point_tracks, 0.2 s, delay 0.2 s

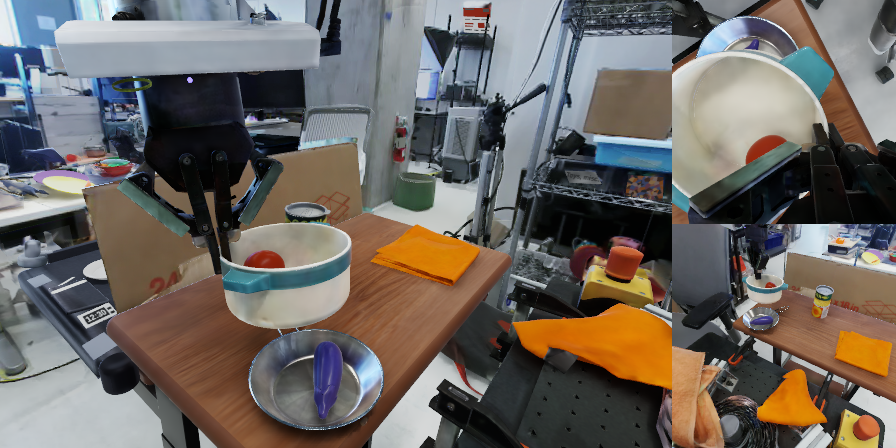R -103 30 333, 7 95 31, -93 17 -33, 5. Camera 303, 5 -93 -36
0: (195.5, 118.1, 0.295)
1: (234.4, 254.4, 0.337)
2: (206.0, 260.0, 0.328)

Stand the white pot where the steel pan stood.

0: (130.6, 139.6, 0.319)
1: (167.8, 264.4, 0.362)
2: (144.6, 268.2, 0.355)
